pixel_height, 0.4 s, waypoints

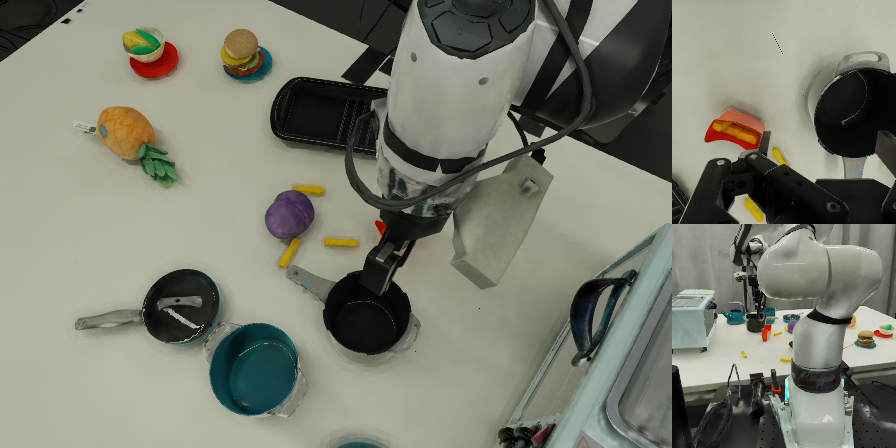R 72 516 215, -2 100 -5, -56 -6 -83, 88. Camera 665, -1 89 45, 100 1 0

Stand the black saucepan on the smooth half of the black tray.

R391267143503506500500
